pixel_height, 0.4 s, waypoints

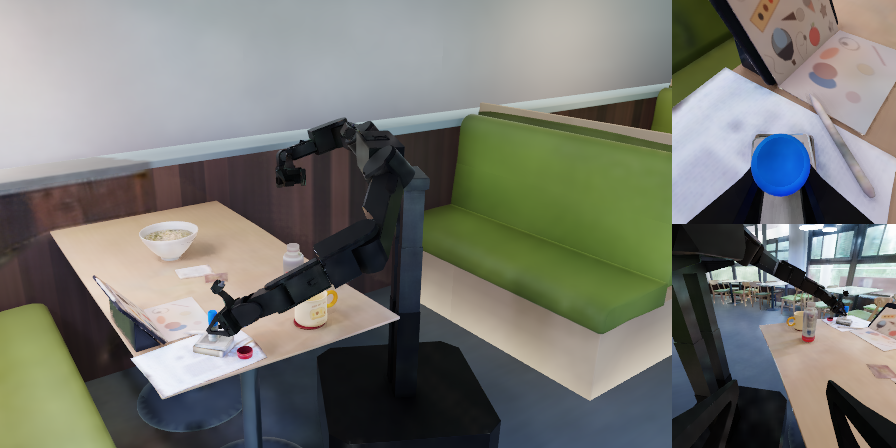R -159 651 2247, 28 2 -96, -96 0 -28, 71. L -325 812 1423, -79 56 25, 30 0 95, 25. Base. Camera 879, 0 34 94, 100 0 0

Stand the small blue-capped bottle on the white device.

R294183228500500500502 L213328065500500500537
